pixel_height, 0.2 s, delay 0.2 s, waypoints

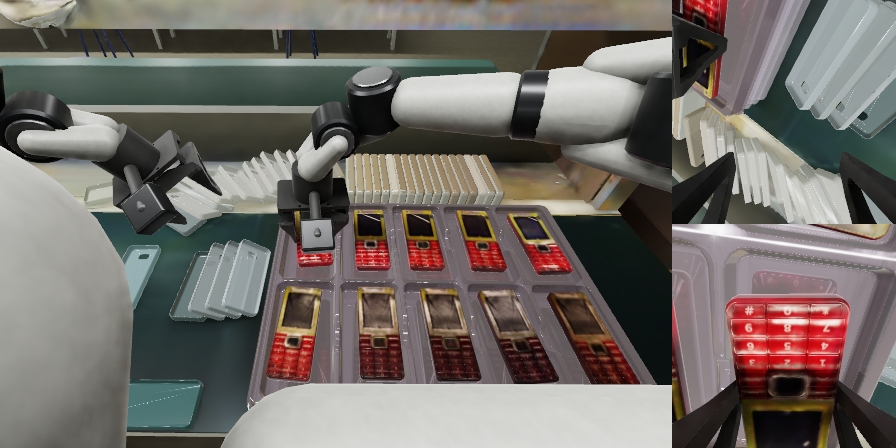R -37 404 368, -4 100 -1, -99 -4 -12, 55. L -201 326 357, 43 88 21, -79 48 -39, 65. Base. Camera 500, 0 72 70, 100 0 0

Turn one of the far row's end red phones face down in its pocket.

R314225120500501515490 L208201178503506486501 B500500501
